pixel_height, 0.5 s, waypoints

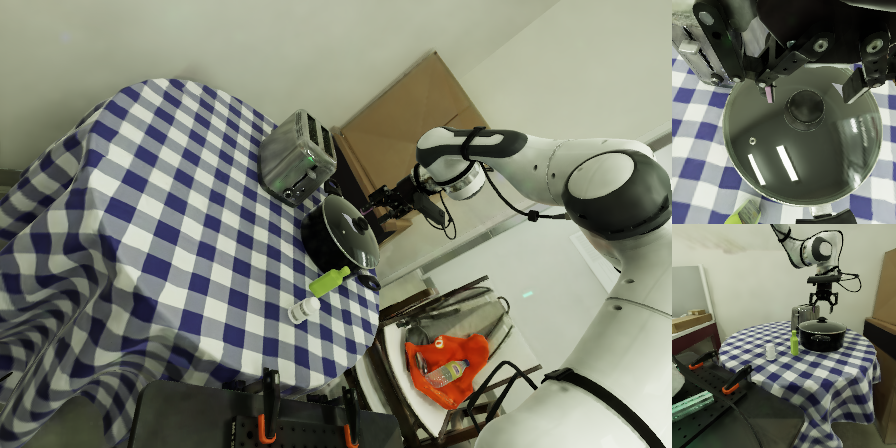R 544 374 778, 0 100 -3, 95 1 32, 79. Camera 553, 48 45 75, 68 -73 0

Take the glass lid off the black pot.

R364224151503500500499
